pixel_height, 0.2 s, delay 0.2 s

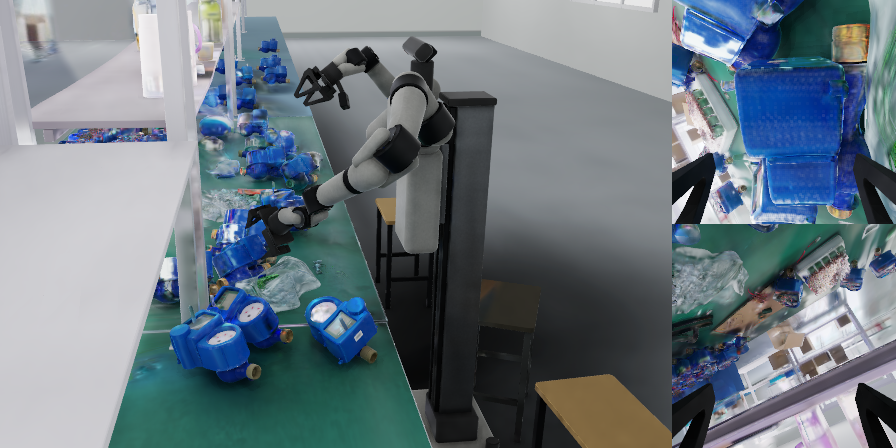R -97 386 2125, -78 62 -9, -25 -43 -87, 89. L -205 692 1762, -63 65 42, 46 75 -47, 89. Camera 814, 0 34 94, 100 0 0

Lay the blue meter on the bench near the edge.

L251248100500498498500
